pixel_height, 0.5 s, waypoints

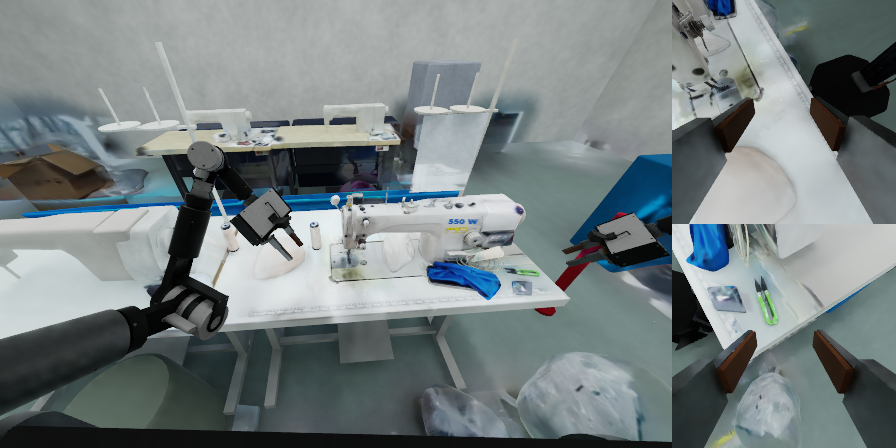R 707 516 493, -50 82 28, 49 0 87, 50. L -125 437 459, 57 79 -23, -37 0 -93, 51. Base. Head 0 37. Camera 604, -1 61 79, 100 2 0

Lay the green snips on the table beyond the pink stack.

R548264054500474500495 L293249166500500500499 B500500499
